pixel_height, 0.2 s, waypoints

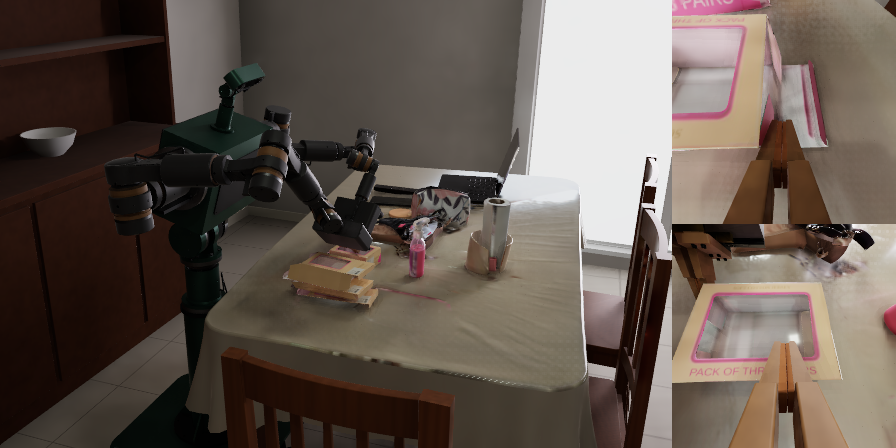R 57 756 1861, 37 70 61, 86 0 -51, 0. L 17 791 1972, -37 71 -60, -86 0 52, 0. Camera 819, 0 34 94, 100 0 0

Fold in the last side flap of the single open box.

L342246029500500500500
